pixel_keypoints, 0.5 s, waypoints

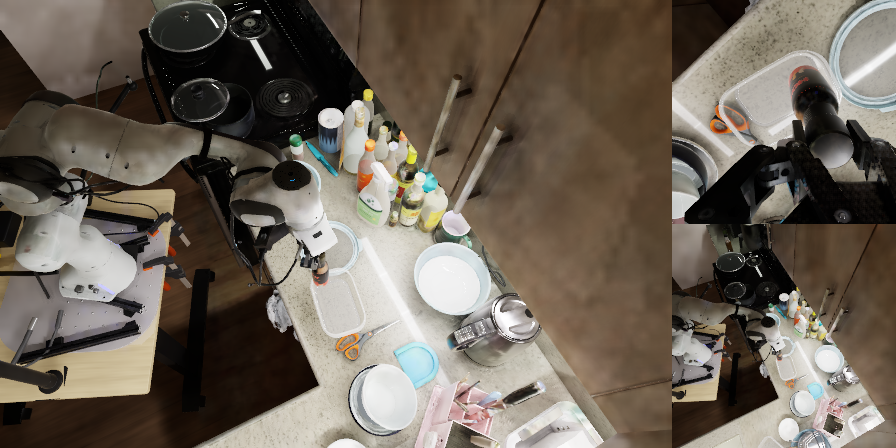R -46 85 1089, 10 51 85, 22 -85 49, 38. Camera 1185, 2 -47 -88

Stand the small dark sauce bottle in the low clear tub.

R498558474501593487503583470
